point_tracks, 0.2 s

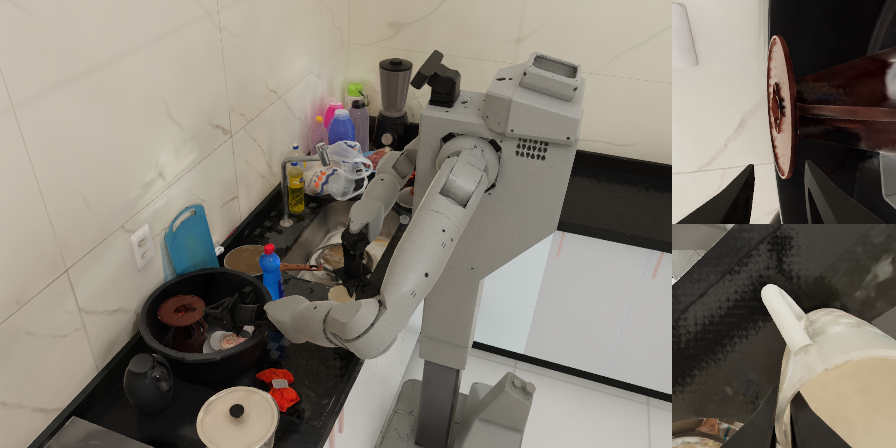R 49 219 1884, -2 83 56, -86 27 -43, 8. L -357 254 1686, -95 1 31, 18 84 51, 30. Camera 1504, 0 -83 -56
0: (353.0, 263.0, 1.817)
1: (355.3, 291.7, 1.890)
2: (347.9, 294.6, 1.878)
10: (248.2, 315.4, 1.648)
11: (212.4, 320.6, 1.699)
12: (207.3, 307.0, 1.673)

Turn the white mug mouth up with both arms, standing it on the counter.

0: (353.2, 263.4, 1.817)
1: (354.6, 292.5, 1.888)
2: (349.2, 294.6, 1.879)
10: (245.4, 315.7, 1.653)
11: (210.0, 320.3, 1.704)
12: (204.9, 306.9, 1.678)
